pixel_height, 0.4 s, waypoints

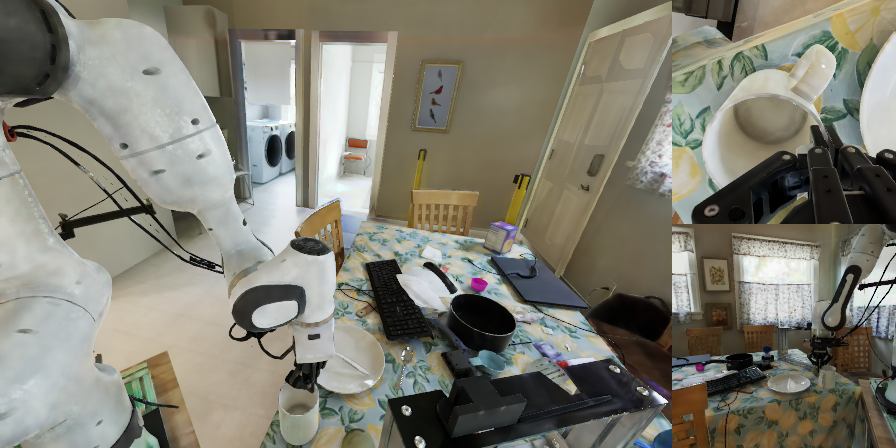R -24 560 397, 1 100 0, 57 -1 82, 5. Camera 650, 2 40 91, 100 -5 0

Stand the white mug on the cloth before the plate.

R313387084500500501495
